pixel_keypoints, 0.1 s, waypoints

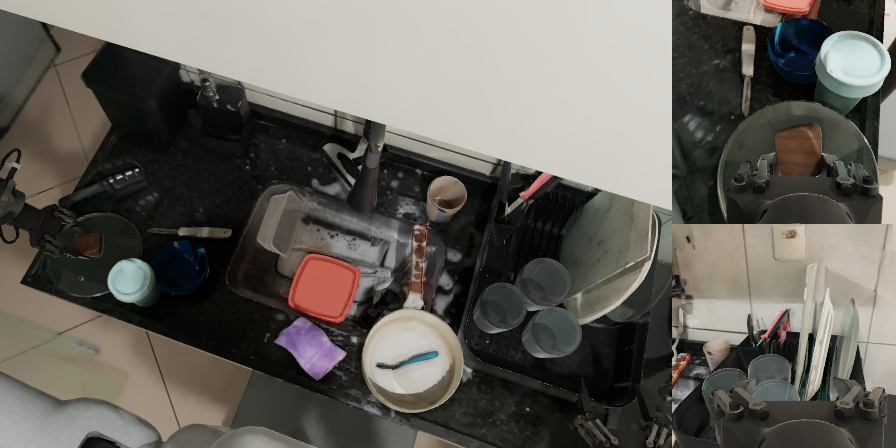R 445 261 876, 8 -74 67, 100 8 -3, 89. L -527 48 1149, 51 43 75, -11 89 -44, 49. Camera 1164, 0 -37 -93

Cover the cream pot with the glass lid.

R793851500736735500806743500 L192484475243537481250505474
